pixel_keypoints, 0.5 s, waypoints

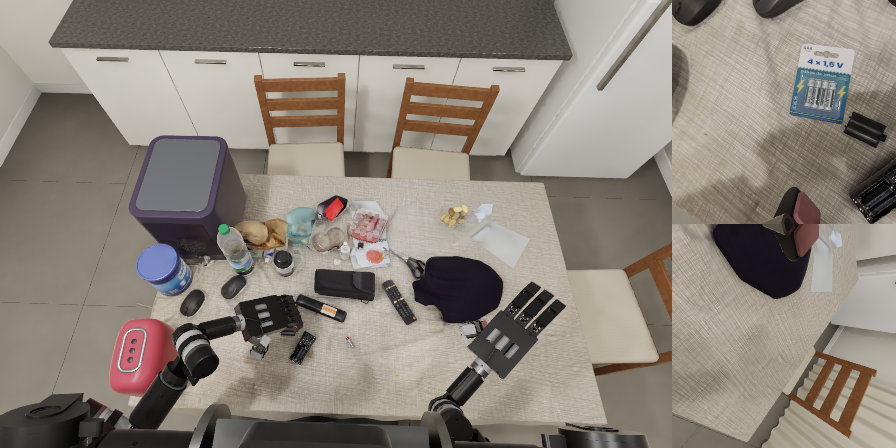R 466 283 1090, 2 -68 74, 100 1 -1, 117, tips -37 84 167, 68 210 227, 65 238 202, 64 257 170. L -224 371 1228, 47 83 30, -10 39 -91, 110, tips -32 -93 163, 37 -211 208, 31 -236 182, 31 -255 151. Camera 1371, 0 -47 -88

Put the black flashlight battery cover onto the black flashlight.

Ri500500500m500500500r499500500 L409635495428697495435652503t500500500i500500500m501499500r500500500
